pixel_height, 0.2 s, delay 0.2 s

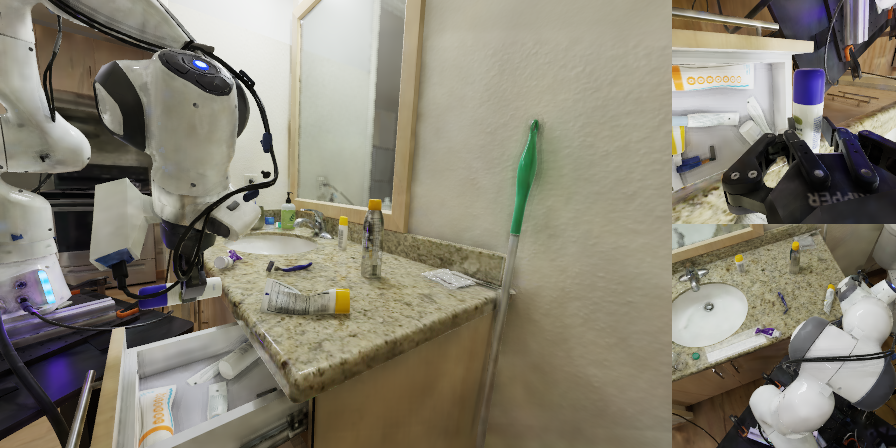R -245 181 440, -31 85 44, -49 -53 69, 35. Camera 229, 1 15 99, 100 -4 0

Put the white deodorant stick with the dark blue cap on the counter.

R244259079468500477465
